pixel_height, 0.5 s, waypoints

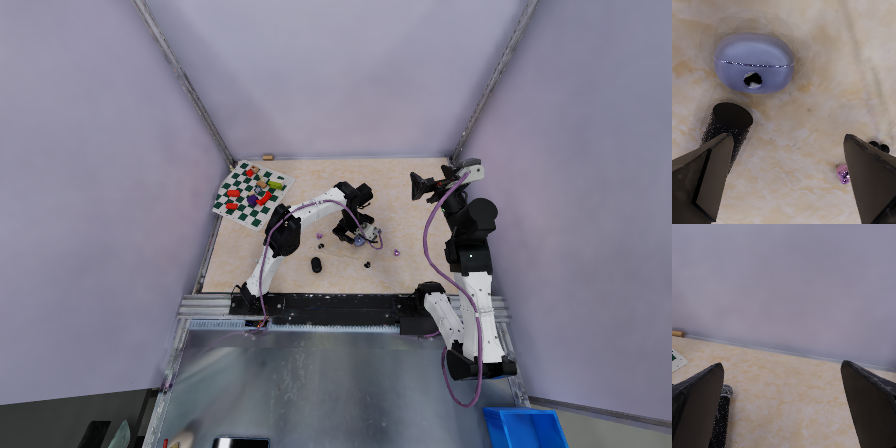R 236 525 456, -25 -19 95, 97 1 25, 87. L 21 899 467, 19 96 -21, -68 -2 -74, 83. Camera 974, -3 87 49, 100 4 0

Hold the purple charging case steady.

R430172449500500500500 L351234072498503498501
